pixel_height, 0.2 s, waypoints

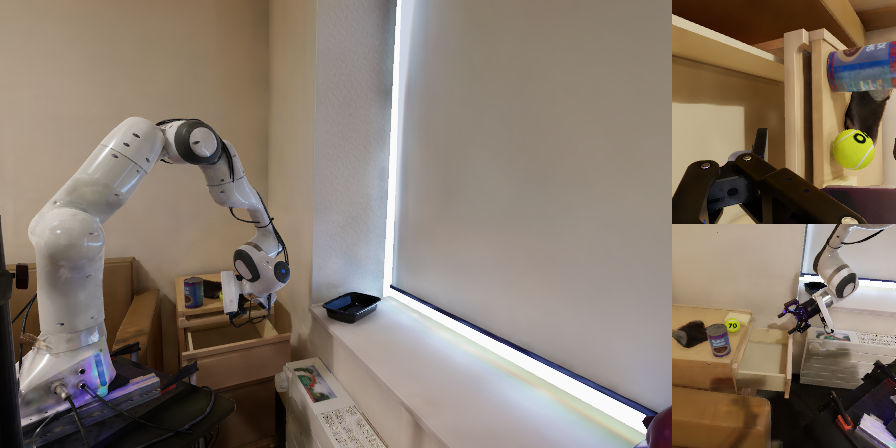R -392 441 1216, -68 49 55, -21 -85 48, 86. Camera 518, 0 12 99, 100 -2 0

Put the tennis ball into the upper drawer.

R229287112460490473500
